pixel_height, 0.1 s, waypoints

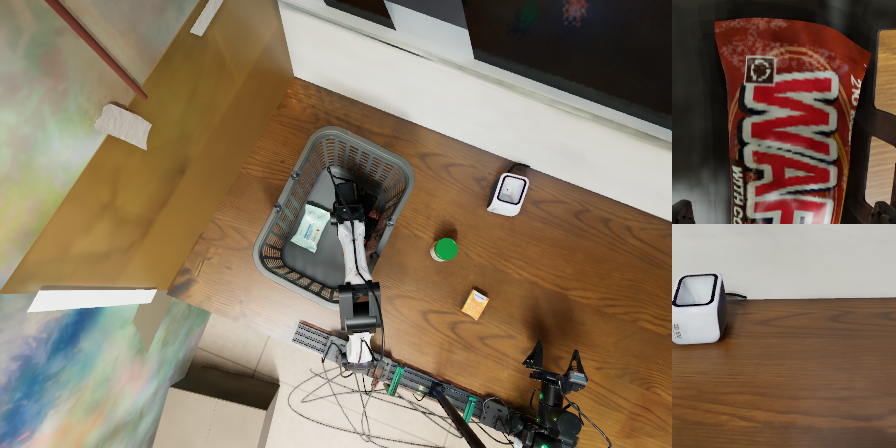R 596 1201 -175, 25 10 96, 97 3 -25, 97. L 89 1323 176, 32 95 5, 86 -27 -43, 57. Camera 1390, 0 99 14, 100 0 0

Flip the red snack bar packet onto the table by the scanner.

R557350190500500500500 L364228048504498499499
